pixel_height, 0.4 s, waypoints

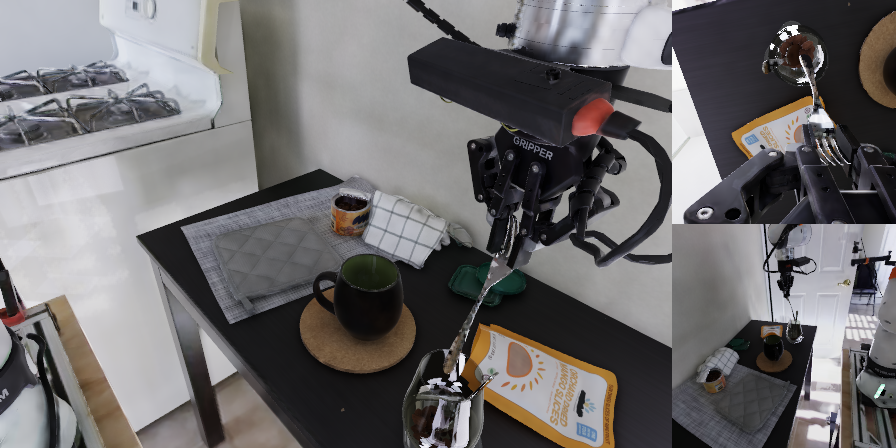R 163 233 325, -3 100 1, -47 -2 88, 23. Camera 511, 0 54 84, 100 -1 0

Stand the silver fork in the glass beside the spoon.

R496301209501502501477
